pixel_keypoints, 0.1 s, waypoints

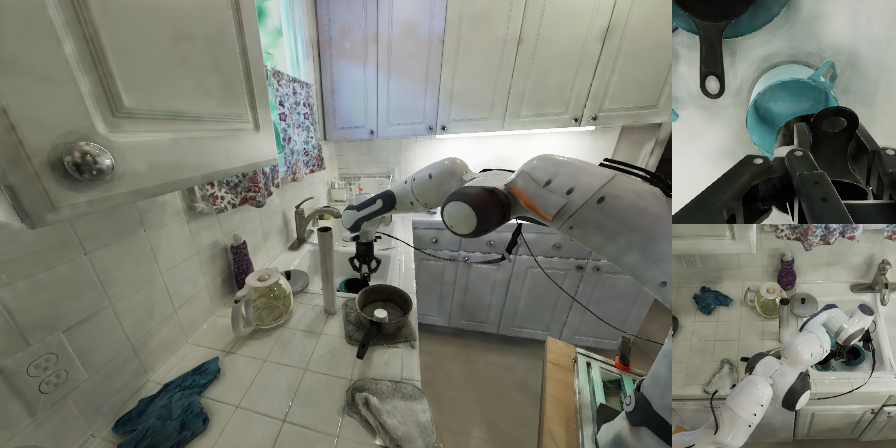R 122 225 974, 4 98 17, 96 1 -29, 30. Camera 530, -6 -93 -36

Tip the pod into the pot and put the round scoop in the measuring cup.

R528550521525589518529591527
